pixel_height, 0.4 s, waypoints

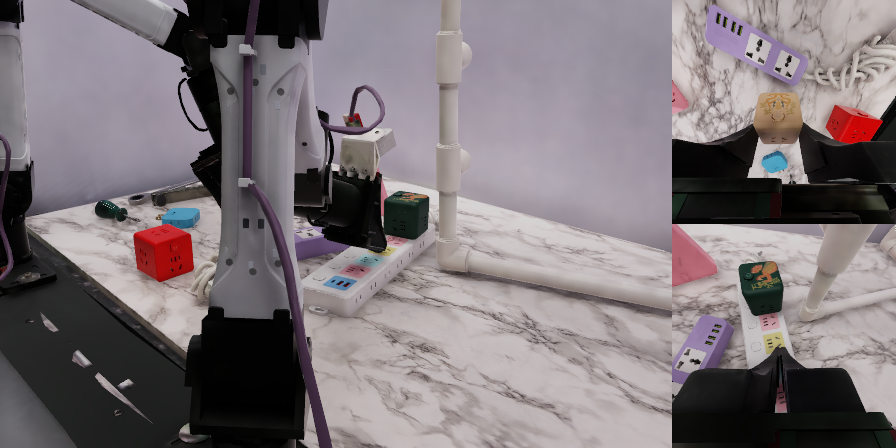R 62 312 790, 66 39 64, 72 -8 -69, 0. L -148 285 905, 40 88 -24, -55 3 -83, 58. Camera 369, 0 34 94, 100 0 0

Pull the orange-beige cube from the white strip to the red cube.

R386219076512501499500 L222208061508504517459
